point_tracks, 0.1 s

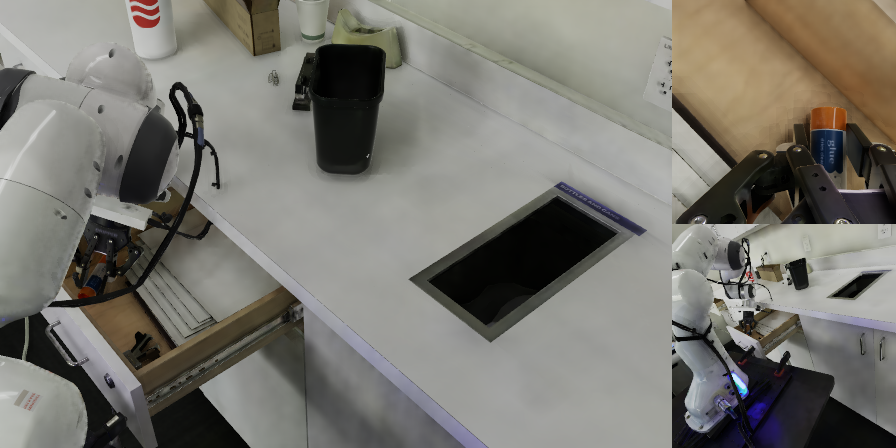R -427 107 1373, -30 94 17, -95 -30 -6, 34. Camera 849, 0 -75 -66
0: (110.7, 220.7, 1.353)
1: (108.1, 289.2, 1.374)
2: (78.4, 280.2, 1.371)

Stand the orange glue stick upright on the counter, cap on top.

0: (110.7, 221.3, 1.353)
1: (107.6, 289.5, 1.374)
2: (79.8, 281.3, 1.371)
